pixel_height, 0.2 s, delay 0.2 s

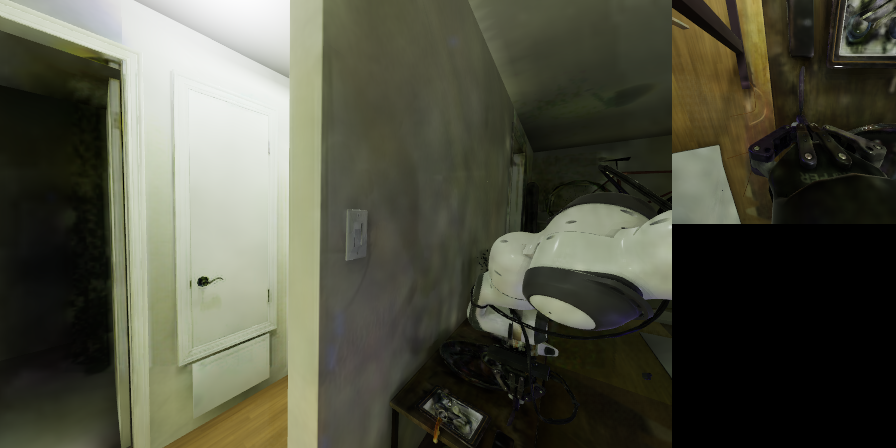R 554 575 664, -7 99 -8, -65 2 76, 2. Camera 612, 0 5 100, 100 -2 0

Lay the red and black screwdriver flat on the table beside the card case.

R515410019500500501498
